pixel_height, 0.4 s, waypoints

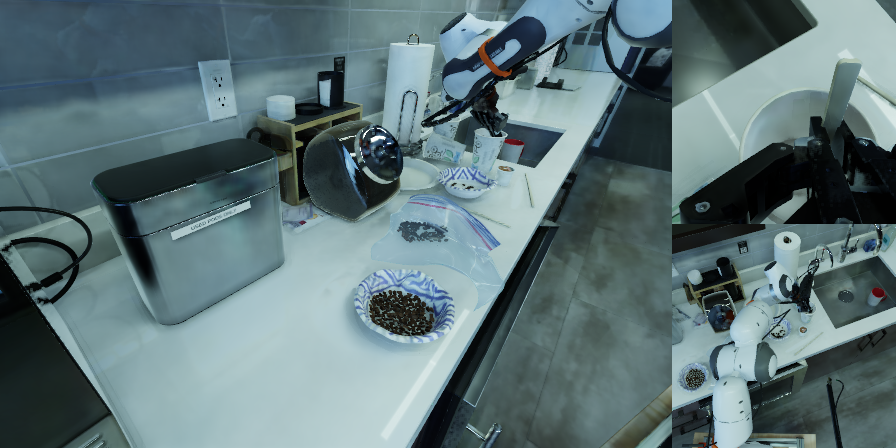R 472 289 933, 58 80 15, 28 -2 -96, 10. Camera 402, 1 54 84, 100 -1 0

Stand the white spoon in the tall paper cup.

R494136107503500498490
